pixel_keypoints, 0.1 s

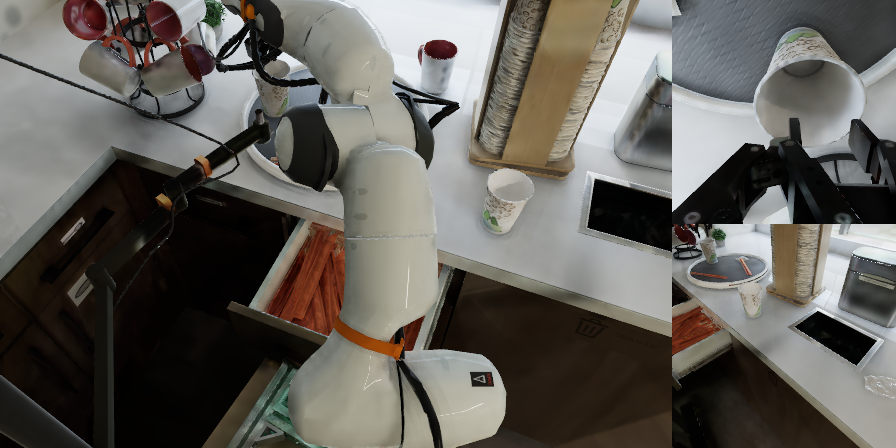R -157 -370 1180, -21 47 86, -57 65 -50, 42. Camera 855, -1 -63 -78

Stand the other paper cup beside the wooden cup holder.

R439189501444243502424264500
